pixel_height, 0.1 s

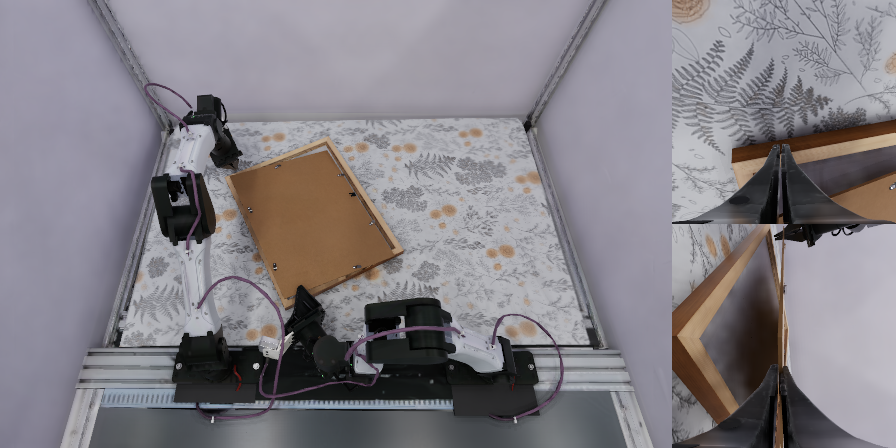R -104 886 314, -61 3 79, 12 -99 12, 3. L -313 920 715, -1 91 41, 91 -16 38, 0. Camera 959, -2 87 49, 100 2 0

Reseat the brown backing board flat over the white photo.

R298288067502497497497
